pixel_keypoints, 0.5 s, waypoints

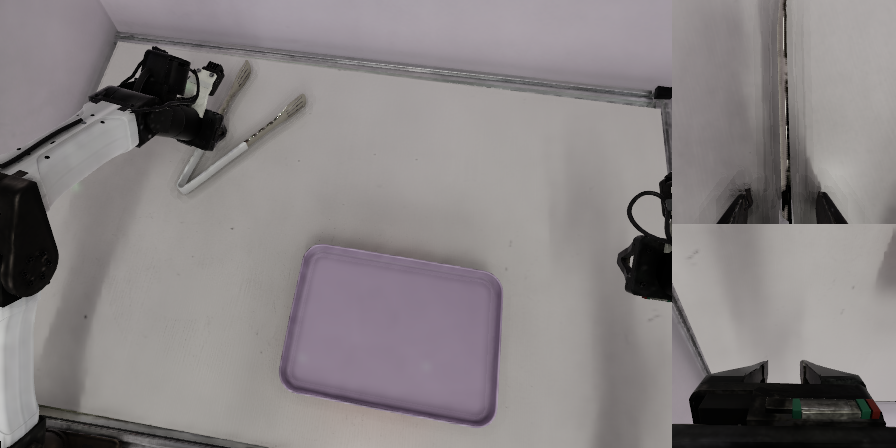R 388 48 595, 8 -6 99, -99 -12 7, 26. L -233 -180 874, 21 -10 97, 91 38 -16, 35. Camera 758, -1 -37 -93

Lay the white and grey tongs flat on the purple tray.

R860580500 L343346500382360503373355497
